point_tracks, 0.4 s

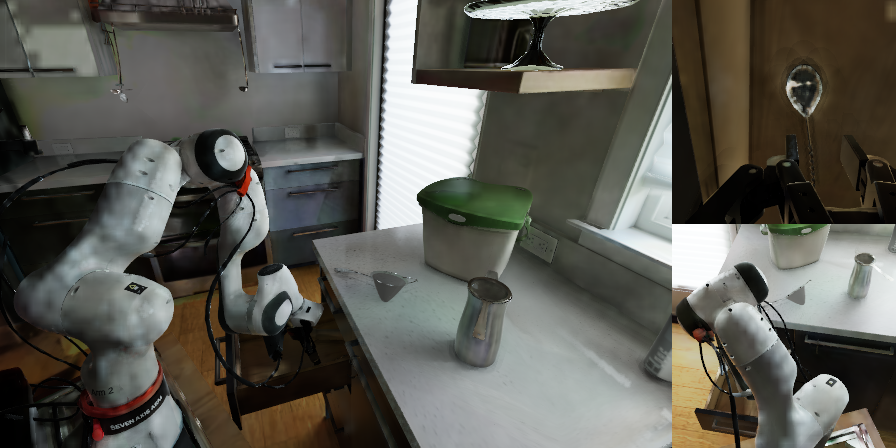R -66 405 1002, 30 85 44, -38 -32 87, 37. Camera 546, -1 -90 -44
0: (300.7, 329.2, 0.949)
1: (317.5, 363.5, 0.977)
2: (311.5, 350.9, 1.027)

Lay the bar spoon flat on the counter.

0: (304.8, 332.5, 0.962)
1: (321.0, 366.1, 0.991)
2: (314.8, 353.6, 1.040)
